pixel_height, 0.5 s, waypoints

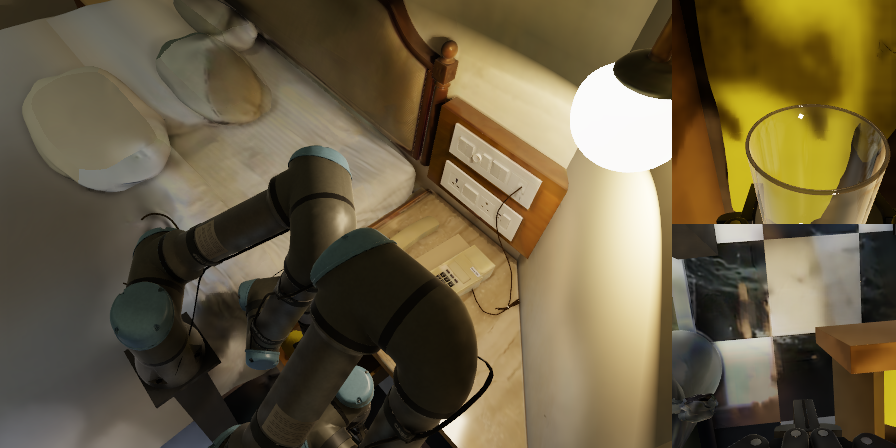R 29 1174 317, -4 100 5, -56 -7 83, 0. L -36 1240 516, 15 97 -21, 80 0 60, 62. Camera 1318, 0 79 62, 100 0 0

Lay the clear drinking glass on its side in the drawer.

R348423144500500500499 L323358052500500499517
